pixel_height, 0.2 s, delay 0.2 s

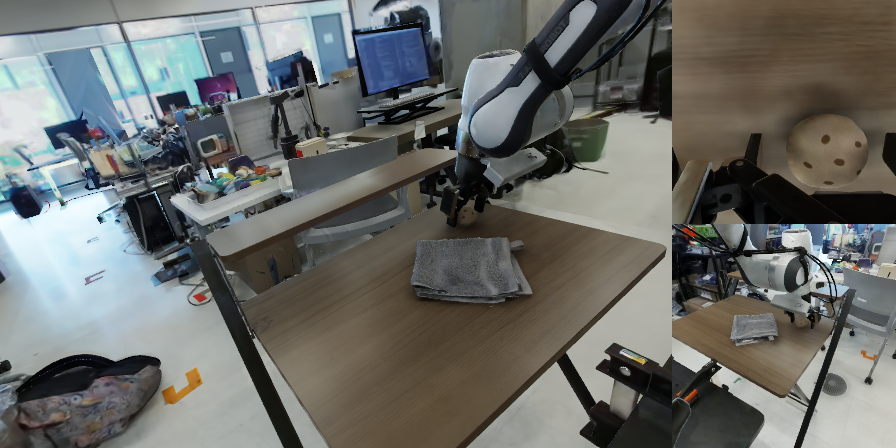R 225 369 726, -13 97 20, -85 0 -53, 88. Camera 381, -8 40 91, 98 20 0

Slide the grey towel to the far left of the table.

R466214023500500500501
